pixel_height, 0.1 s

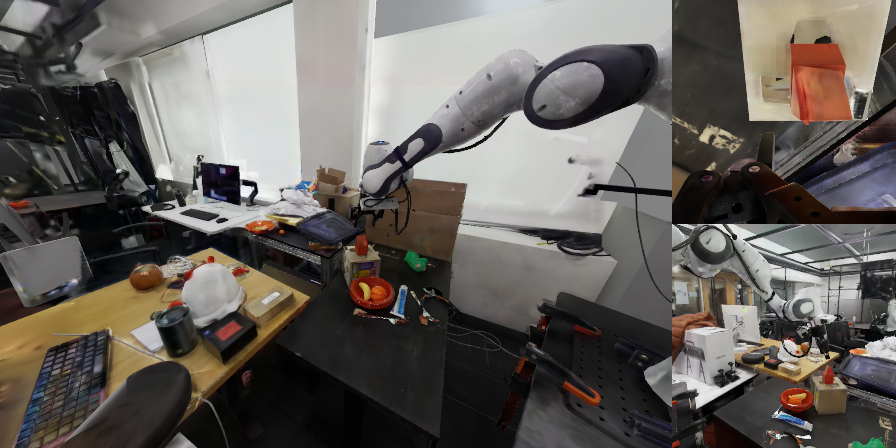R 124 332 826, -4 96 27, -98 1 -18, 76. Camera 616, 0 37 93, 100 -1 0

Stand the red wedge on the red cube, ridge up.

R364226282500500500499
